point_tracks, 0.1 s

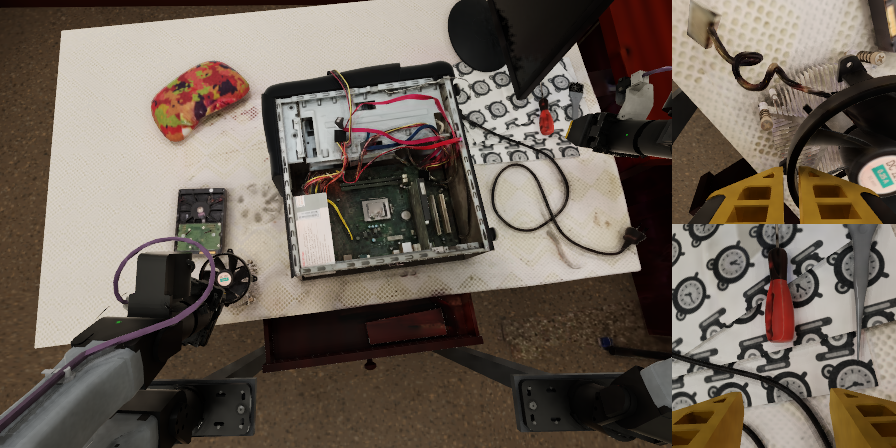R 497 -184 675, -13 -32 94, 98 13 18, 39. L -223 144 611, 2 5 100, 38 -92 4, 3. Camera 706, 0 -24 -97
0: (641.8, 137.4, 0.562)
1: (570.4, 130.0, 0.670)
2: (595.2, 135.2, 0.680)
10: (182.1, 318.6, 0.491)
11: (215.8, 297.2, 0.611)
12: (210.8, 309.1, 0.611)

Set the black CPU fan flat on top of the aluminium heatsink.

0: (642.0, 137.4, 0.562)
1: (570.3, 129.9, 0.669)
2: (595.5, 135.2, 0.680)
10: (181.0, 315.7, 0.487)
11: (214.0, 292.6, 0.607)
12: (209.9, 302.9, 0.607)
